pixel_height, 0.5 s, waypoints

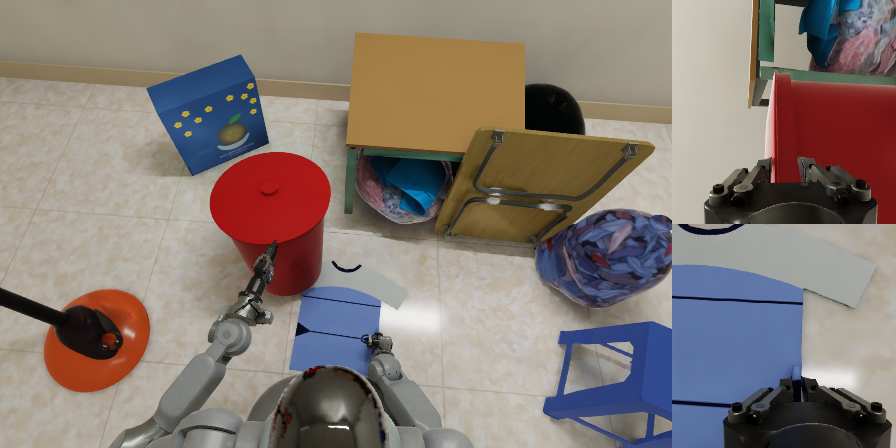R 182 1571 316, 4 83 56, 100 0 -7, 9. L -168 1106 481, 29 14 95, 3 99 -15, 27. Camera 1588, 1 89 45, 100 -1 0

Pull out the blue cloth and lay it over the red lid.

R397335050500500500491 L275246482500500500473
